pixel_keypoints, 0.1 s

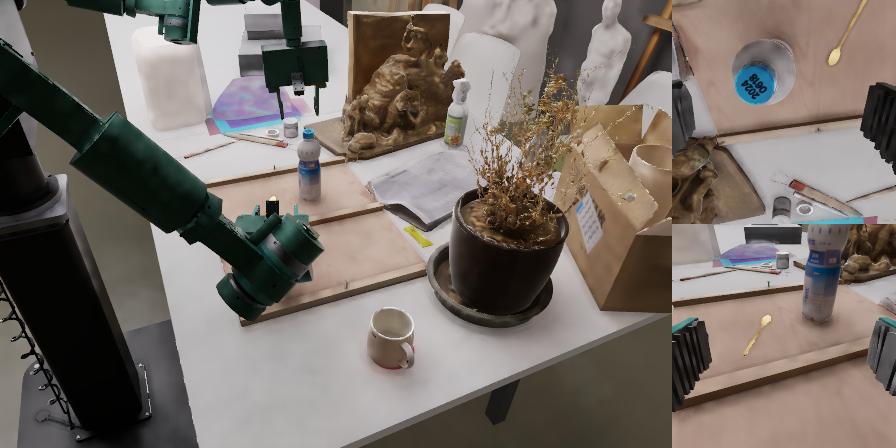R -134 -29 1145, -2 -40 92, 100 -1 2, 80. L -92 -281 1263, 3 80 60, -98 13 -12, 80. Camera 806, 1 -80 -60

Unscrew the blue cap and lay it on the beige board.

R437515500 L460261500444335500483329500
